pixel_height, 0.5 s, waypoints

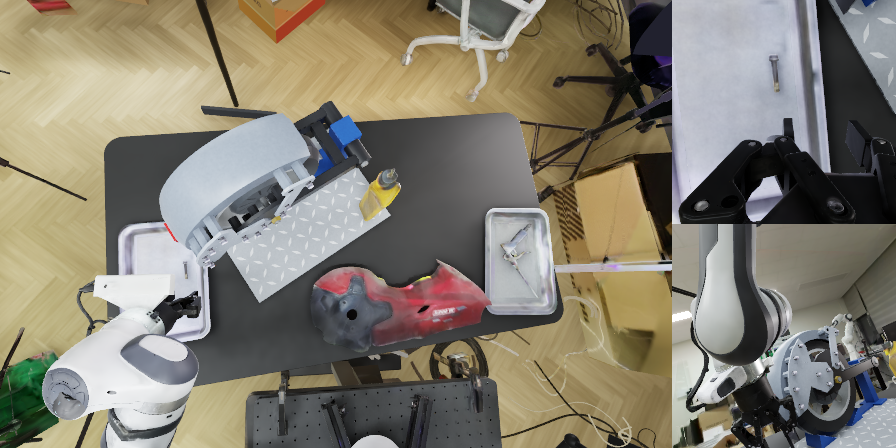R -256 796 -38, 8 95 31, 100 -9 0, 49. Camera 904, 13 98 17, 99 -13 0

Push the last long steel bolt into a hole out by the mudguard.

R174281090503484500500
